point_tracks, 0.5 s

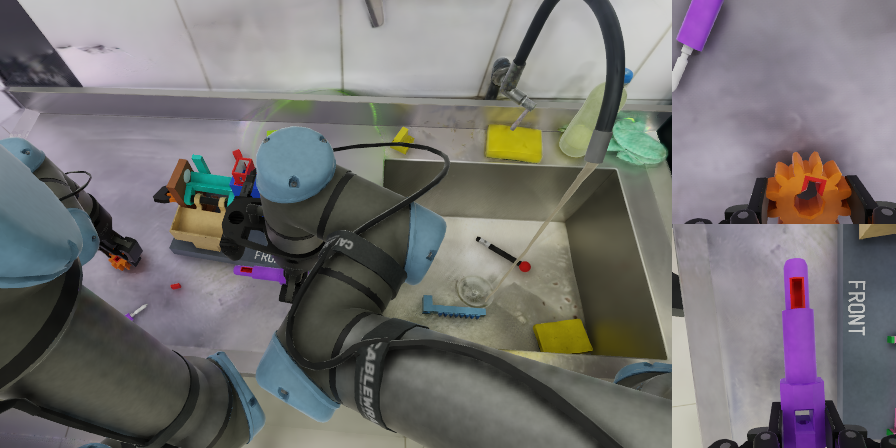R -60 84 674, -8 45 89, 16 -87 46, 29. L -420 63 838, 4 49 87, -94 -28 20, 53. Camera 1020, -4 -48 -88
0: (298.5, 246.1, 0.567)
1: (295.0, 291.3, 0.662)
2: (301.3, 262.5, 0.685)
10: (90.0, 226.8, 0.733)
11: (107.8, 250.6, 0.845)
12: (138.7, 261.5, 0.830)

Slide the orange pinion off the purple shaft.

0: (298.6, 246.1, 0.567)
1: (296.9, 282.6, 0.669)
2: (299.5, 270.8, 0.678)
10: (92.0, 228.1, 0.738)
11: (117.9, 254.7, 0.846)
12: (131.6, 259.6, 0.840)
